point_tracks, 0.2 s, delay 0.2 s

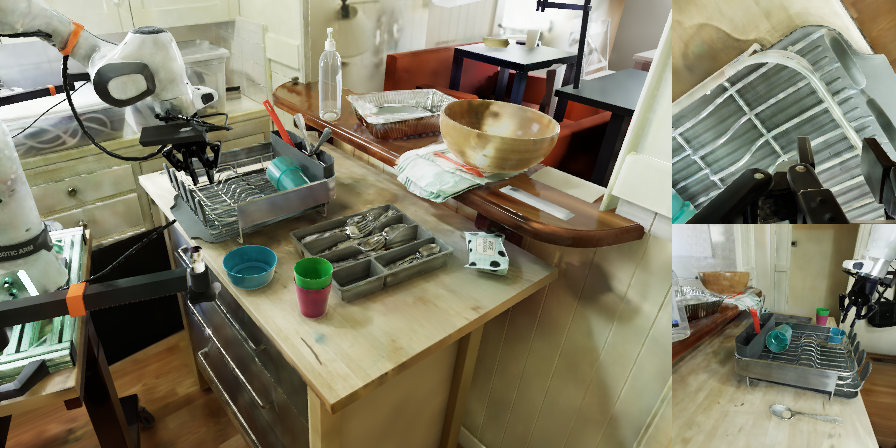R -313 -106 1145, 14 78 61, -99 10 10, 31. Camera 684, 1 -85 -52
0: (186.2, 133.2, 1.072)
1: (213.4, 177.8, 1.142)
2: (192.6, 180.1, 1.147)

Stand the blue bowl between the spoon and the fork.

0: (186.8, 142.9, 1.018)
1: (216.3, 187.8, 1.091)
2: (194.2, 192.6, 1.090)
